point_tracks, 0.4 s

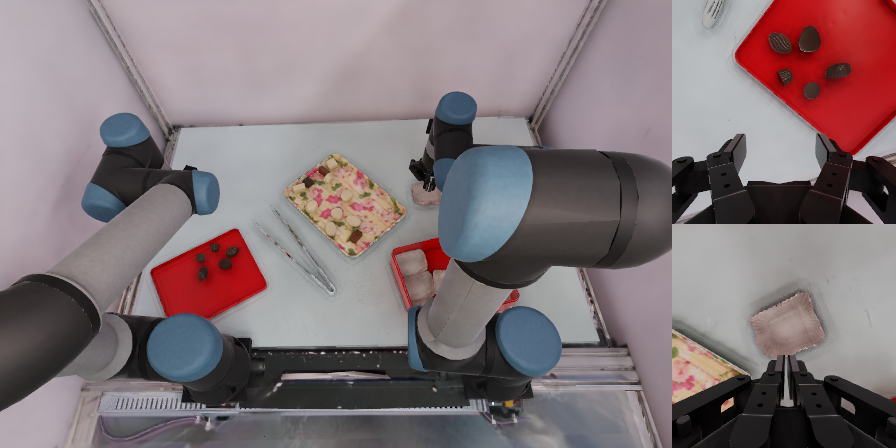R 242 -101 1054, 2 44 90, 96 26 -15, 5. L -375 -22 982, 4 52 86, -33 81 -48, 59. Camera 960, -4 -51 -86
0: (439.2, 158.0, 0.946)
1: (424.9, 183.9, 1.056)
2: (434.3, 186.2, 1.052)
10: (160.4, 185.3, 0.879)
11: (172.0, 228.5, 0.963)
12: (188.9, 202.0, 1.001)

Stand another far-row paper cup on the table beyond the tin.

0: (430.0, 208.2, 0.869)
1: (416.6, 228.5, 0.981)
2: (424.3, 233.4, 0.975)
10: (160.4, 185.3, 0.879)
11: (172.0, 228.6, 0.963)
12: (188.9, 202.0, 1.001)
